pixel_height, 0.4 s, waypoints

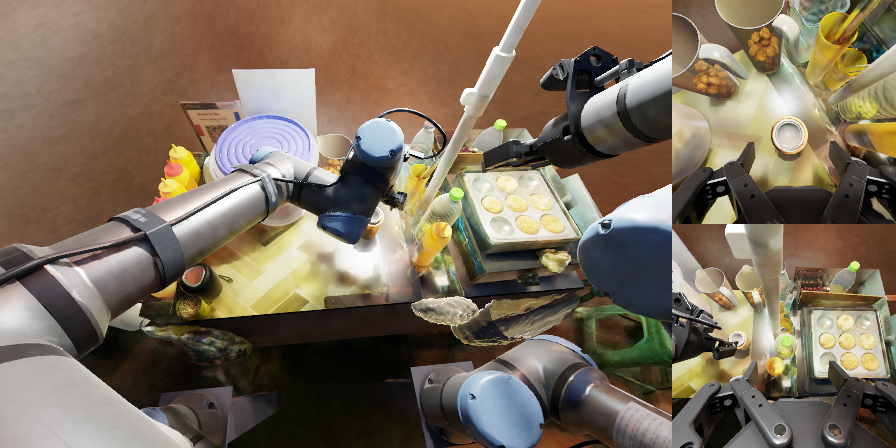R 325 352 336, -2 89 45, 100 -2 9, 88. L 123 566 407, 16 93 32, 90 -1 -43, 88. Camera 752, 3 86 51, 100 -3 0

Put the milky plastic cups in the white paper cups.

R507166400 L376196214501500500499
